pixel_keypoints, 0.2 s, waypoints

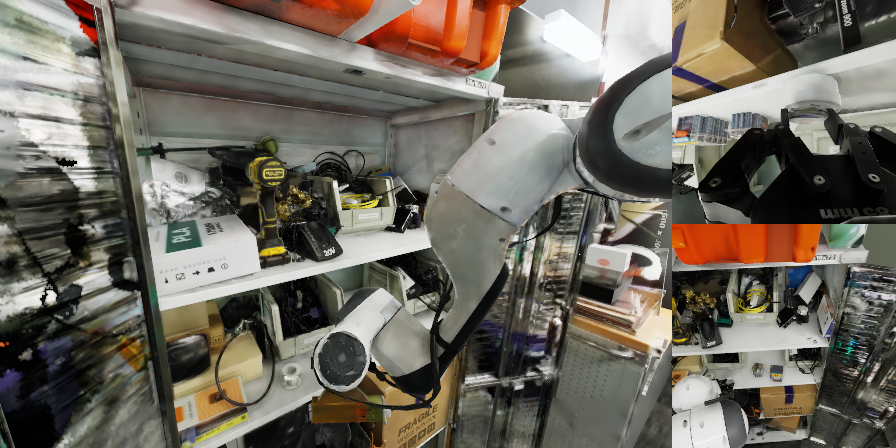R 13 348 666, 1 48 88, -100 2 0, 42. Camera 529, 1 -98 -22

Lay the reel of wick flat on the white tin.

R502704508506703509499703508
